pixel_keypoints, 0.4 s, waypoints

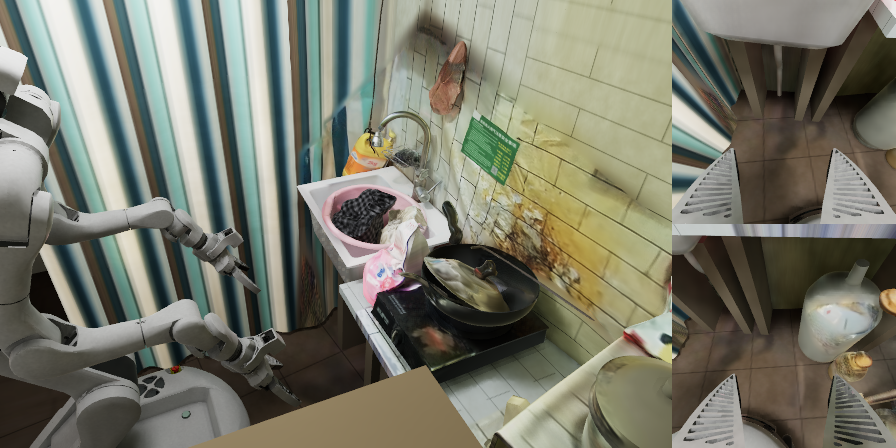R -131 434 1305, 47 56 68, 44 52 -73, 119. L -287 187 1631, 53 55 64, 42 48 -77, 119. Base. Camera 1021, 0 -83 -56

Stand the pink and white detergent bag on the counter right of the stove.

R423665432441649442471699447 L385509451425539456409507455
